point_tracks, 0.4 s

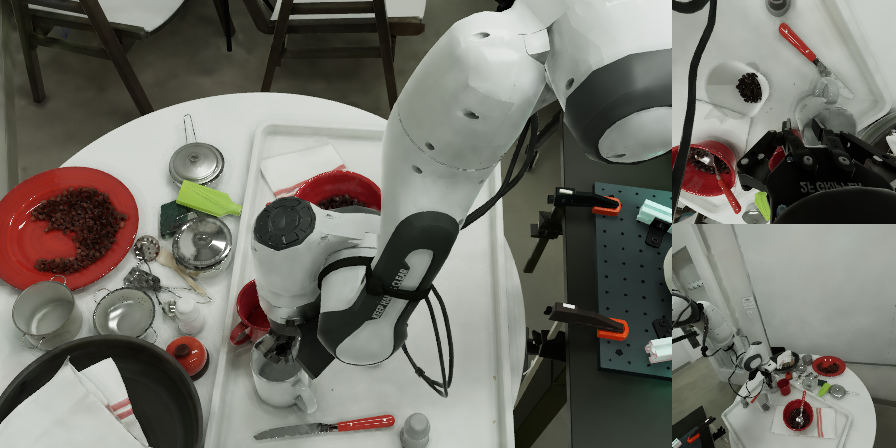R -57 181 1131, 0 54 84, -71 60 -38, 38. Camera 1132, 0 -54 -84
0: (293.8, 310.4, 1.030)
1: (311.8, 333.3, 1.142)
2: (283.3, 359.0, 1.120)

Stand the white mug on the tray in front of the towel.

0: (293.8, 310.4, 1.030)
1: (302.6, 341.6, 1.135)
2: (292.7, 350.5, 1.127)
